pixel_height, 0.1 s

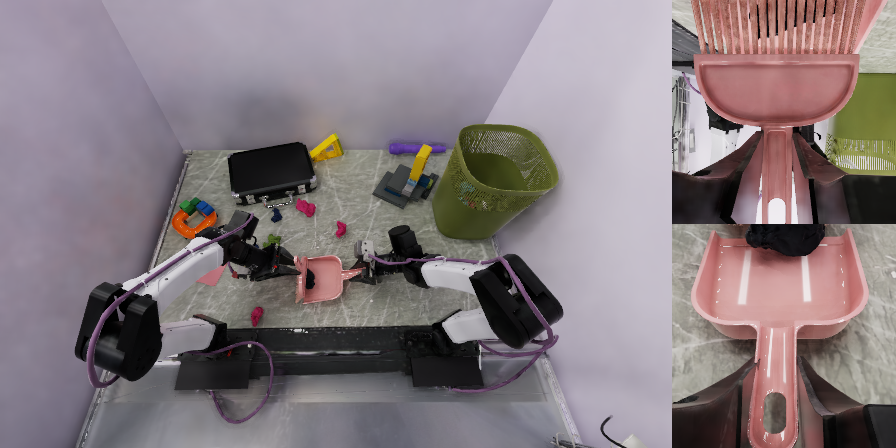R 66 804 311, -91 40 -1, -3 -3 100, 26. L -95 736 300, 68 74 -3, 3 2 100, 22. Camera 858, 2 86 52, 100 -2 0

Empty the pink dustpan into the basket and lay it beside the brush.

R352275054500500500474 L304260143505501489478
